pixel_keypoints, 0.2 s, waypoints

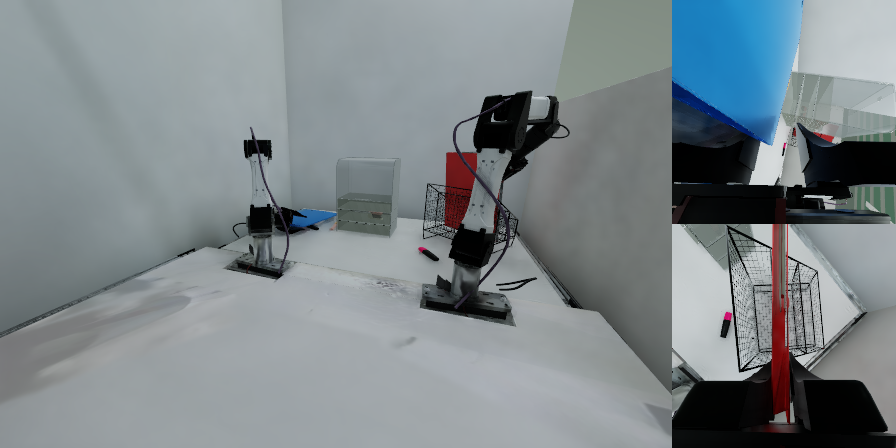R 556 -155 934, -28 43 86, 88 -25 41, 11. L -153 -7 1239, 68 4 73, 17 -98 -10, 50. Camera 399, 0 -96 -29

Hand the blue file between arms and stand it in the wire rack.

R692399500659434502663431498 L445496500468488501465507499
